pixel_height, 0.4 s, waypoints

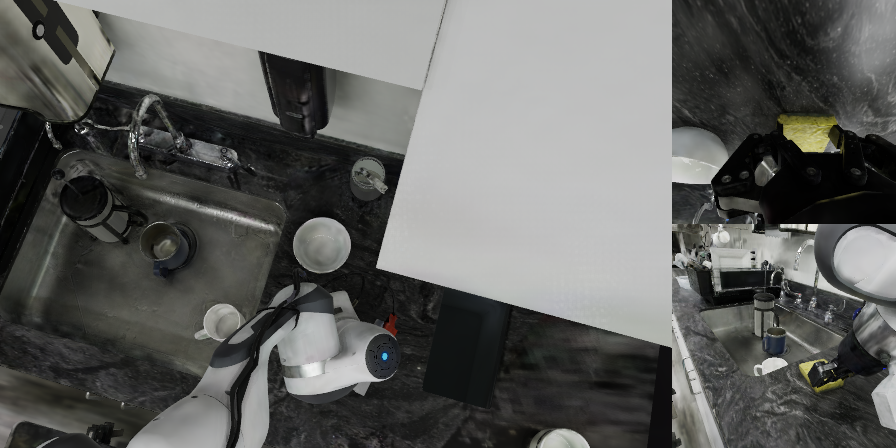R -68 1271 162, -40 89 22, -48 0 -88, 62. Camera 1283, 0 96 29, 100 0 0

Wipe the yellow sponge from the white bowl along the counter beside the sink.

R301332014498502498460
